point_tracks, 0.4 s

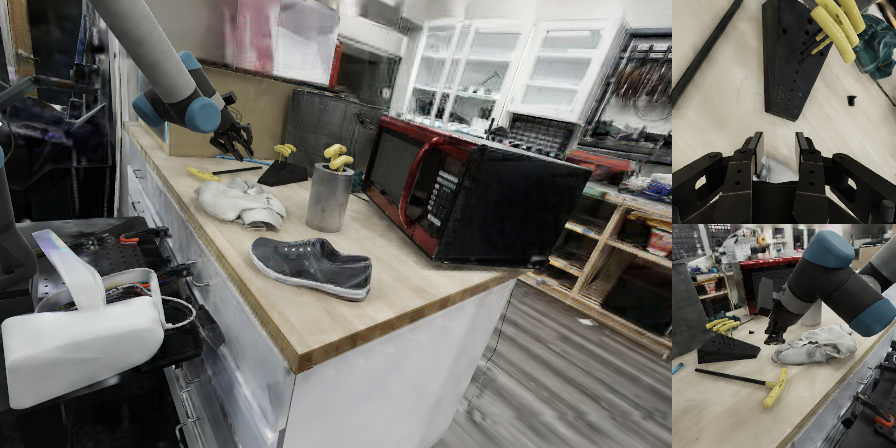R -281 -214 991, 34 62 71, 94 -25 -24, 29. Camera 325, 19 -91 -37
0: (220.8, 120.9, 0.906)
1: (237.0, 156.3, 0.997)
2: (251.1, 151.6, 0.985)

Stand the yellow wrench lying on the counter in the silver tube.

0: (200.4, 128.9, 0.922)
1: (215.2, 157.9, 1.028)
2: (227.7, 159.4, 1.011)
